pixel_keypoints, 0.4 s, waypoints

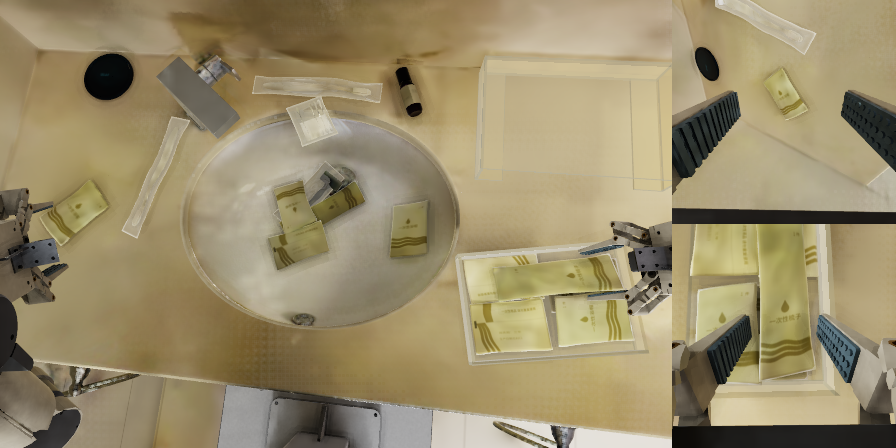R 350 68 678, -41 25 88, -6 -97 24, 56. L -372 16 654, -6 -20 98, 11 97 21, 76. Camera 743, -9 -23 -97

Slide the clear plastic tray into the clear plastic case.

R848574431765635448756556447 L165555500
